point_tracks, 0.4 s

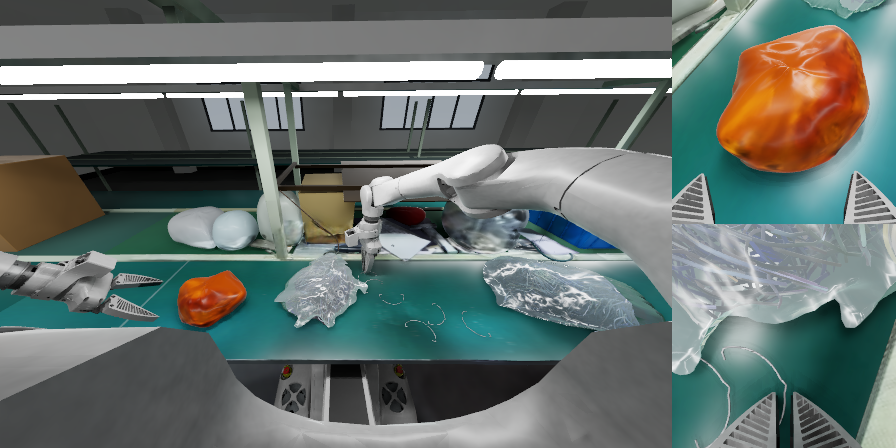R 128 193 801, 0 87 49, -27 -47 84, 10. L -555 231 578, 41 50 76, 51 57 -65, 119. Base. Camera 580, -1 -87 -49
0: (368.3, 246.5, 0.742)
1: (367.5, 271.8, 0.788)
2: (364.6, 266.9, 0.814)
10: (102.6, 290.0, 0.487)
11: (152.7, 319.4, 0.533)
12: (157.9, 281.8, 0.623)
base: (0.000, 0.000, 0.000)

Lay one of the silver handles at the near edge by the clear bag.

0: (368.2, 246.8, 0.743)
1: (367.4, 272.1, 0.789)
2: (364.5, 267.2, 0.815)
10: (102.7, 290.0, 0.487)
11: (152.8, 319.3, 0.533)
12: (158.0, 281.8, 0.623)
